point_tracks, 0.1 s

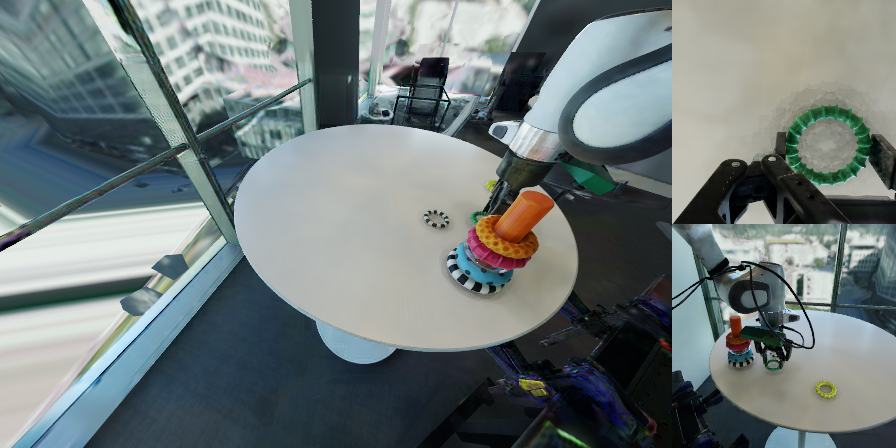R 359 -11 499, 1 71 71, -54 60 -59, 63. Camera 378, 1 -69 -72
0: (517.5, 175.3, 0.415)
1: (488.8, 209.5, 0.524)
2: (485.0, 230.0, 0.475)

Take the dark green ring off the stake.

0: (508.8, 181.8, 0.434)
1: (480.9, 217.3, 0.533)
2: (478.6, 227.8, 0.507)
